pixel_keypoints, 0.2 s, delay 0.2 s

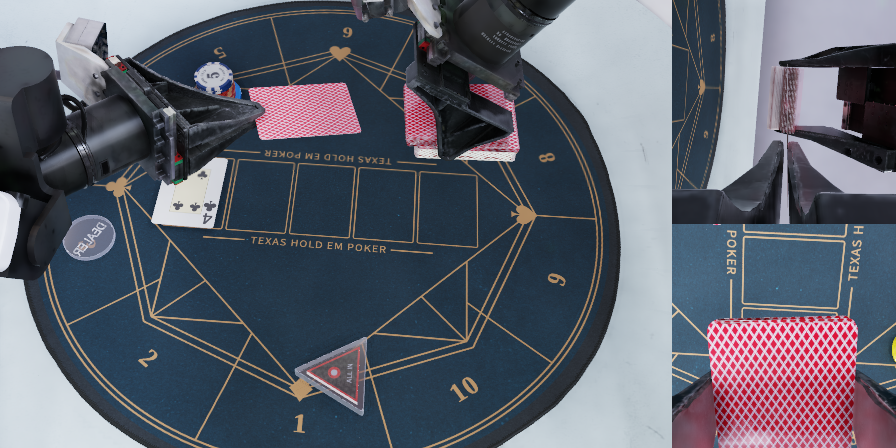R 94 -95 775, -56 47 68, 2 -82 58, 63. L -79 -96 755, 75 -45 49, 13 -63 -77, 0. Camera 731, 0 -56 -83

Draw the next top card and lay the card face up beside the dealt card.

R704211500609389503604291498 L277447503389350525381369525
